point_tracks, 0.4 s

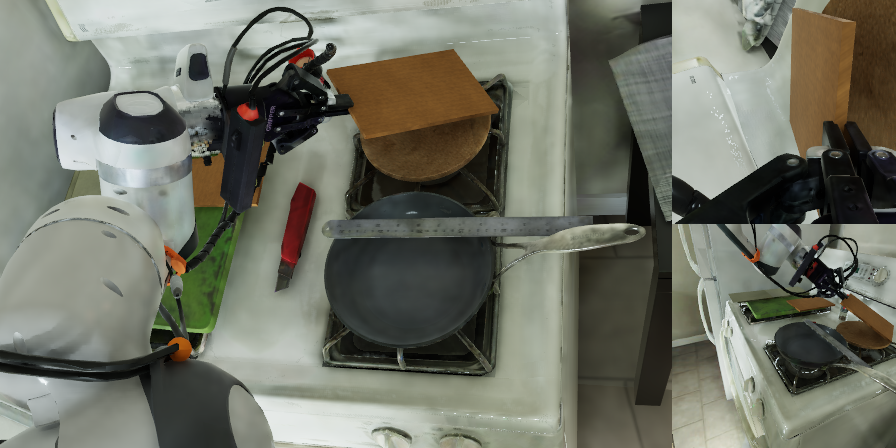R 7 -151 975, 91 -17 39, -20 65 73, 7. Camera 901, -28 -47 -84
0: (251.8, 115.1, 0.928)
1: (343.7, 96.5, 0.965)
2: (339.4, 112.6, 0.985)

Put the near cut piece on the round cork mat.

0: (255.3, 132.4, 0.949)
1: (344.5, 115.0, 0.988)
2: (341.2, 126.6, 1.003)
